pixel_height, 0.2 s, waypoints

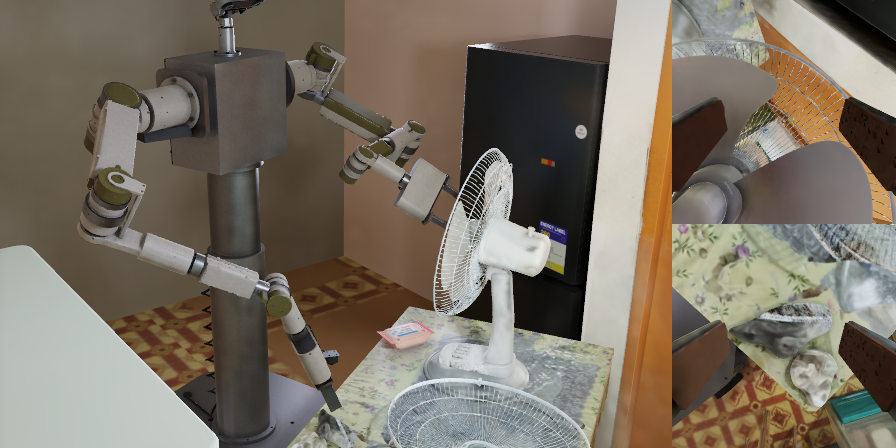R -17 940 1478, 36 93 10, 29 -1 -96, 83. L 324 673 1908, 84 54 -6, 45 -62 64, 84. Camera 1042, 0 34 94, 100 0 0

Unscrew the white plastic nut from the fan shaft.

R328394102500500500501 L460220367504517488500
